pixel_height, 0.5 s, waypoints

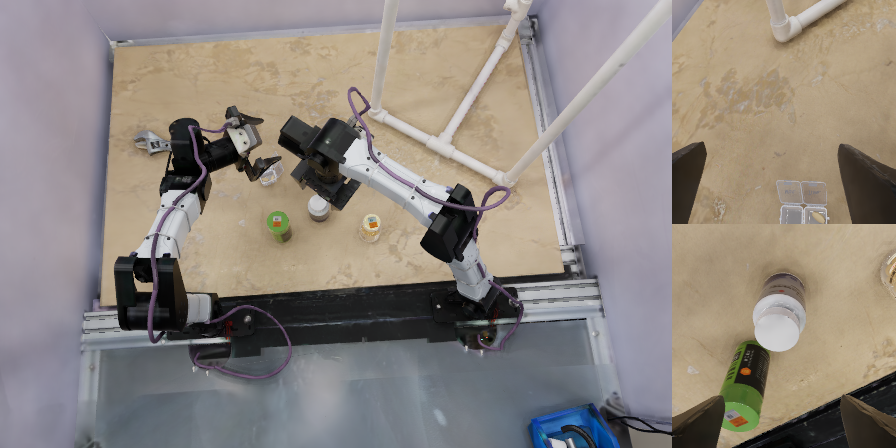R -38 1050 364, 0 99 14, 81 8 -58, 73. L -153 1023 478, 84 23 49, 45 22 -87, 86. Camera 1215, -1 96 27, 100 1 0

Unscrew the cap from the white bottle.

R317195142486524500496 L268143191501502500501
